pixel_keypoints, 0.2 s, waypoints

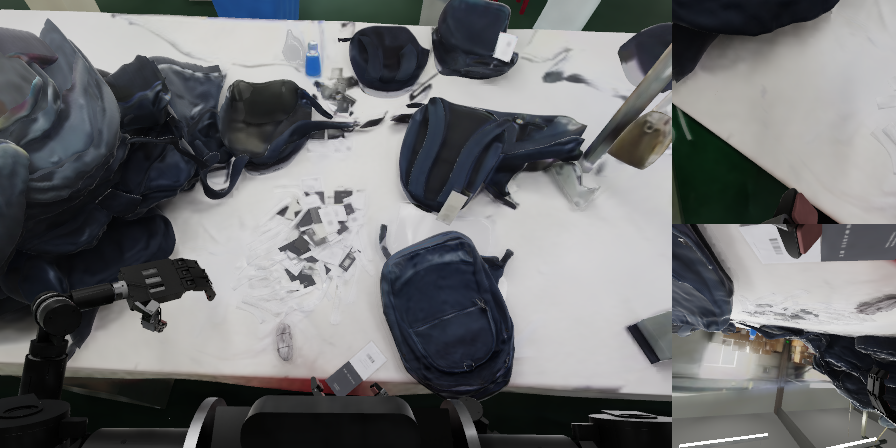R 79 468 1246, -38 5 92, -73 -63 -27, 112, tips -37 85 166, 51 207 225, 47 234 200, 47 253 168. L -467 249 1192, 58 77 29, -5 39 -92, 113, tips -33 -92 164, 47 -212 207, 42 -238 182, 35 -257 152. Camera 1390, 0 -49 -87

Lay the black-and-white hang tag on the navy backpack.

R545760523541758521510723521t500500500i499500500m500500500 L304586500325653503343614497t500500500i500500500m500500500r500500500
